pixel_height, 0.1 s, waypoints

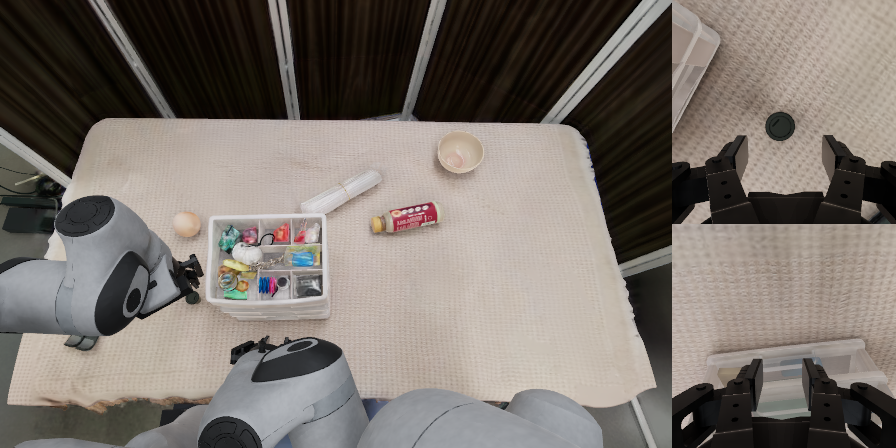R -119 727 43, -3 93 37, -100 -6 7, 30. L -329 746 151, -3 100 -9, -84 -7 -53, 54. Camera 842, -1 93 37, 100 1 0

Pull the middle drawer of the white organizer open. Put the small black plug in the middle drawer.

R274342103501490495501 L179290097500499500500
